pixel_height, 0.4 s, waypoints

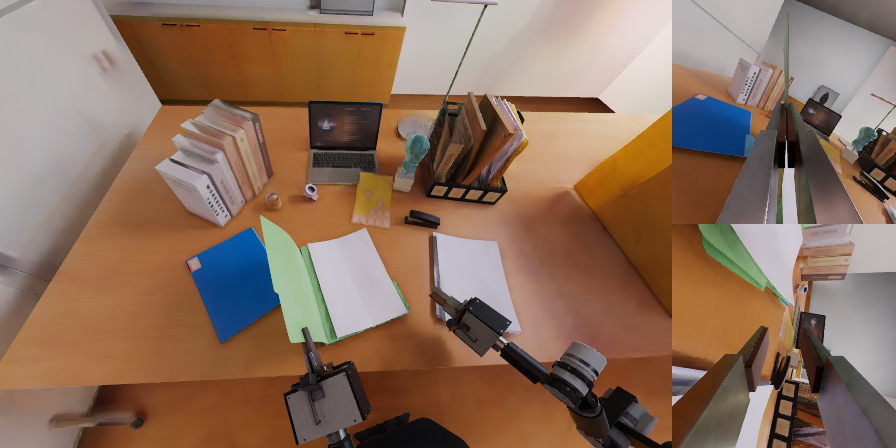R 304 648 203, -60 27 76, -16 -96 22, 25. L -42 543 81, -39 -11 92, 83 -47 29, 1. Base. Camera 745, 4 83 55, 100 -4 0

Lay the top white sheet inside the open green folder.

R439291099501501500499 L305335202500500500499 B500500500
